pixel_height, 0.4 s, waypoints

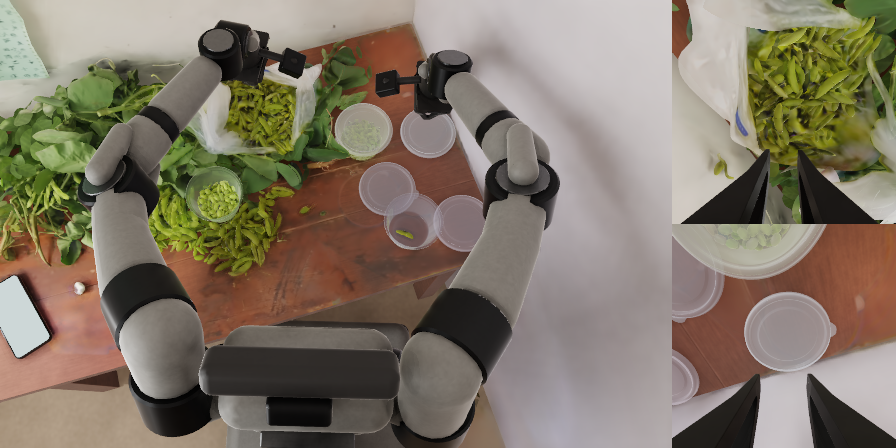R 192 1063 569, 1 100 1, 3 -1 100, 33. L -154 1032 619, 1 100 7, -21 7 -98, 20. Camera 1186, 1 96 29, 100 -1 0

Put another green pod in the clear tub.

R427108124500500500501 L253085104500500501501
